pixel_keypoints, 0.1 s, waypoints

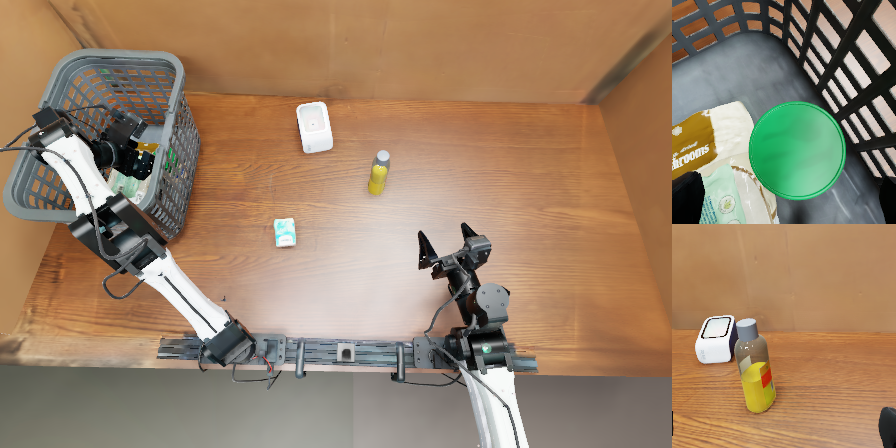R 233 18 796, -24 -89 39, 97 -17 20, 98. L -468 -174 906, 32 -20 93, 84 50 -18, 86. Camera 943, 1 -37 -93

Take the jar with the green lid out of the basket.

R627591500582519499631505499 L272400520333413513301382519
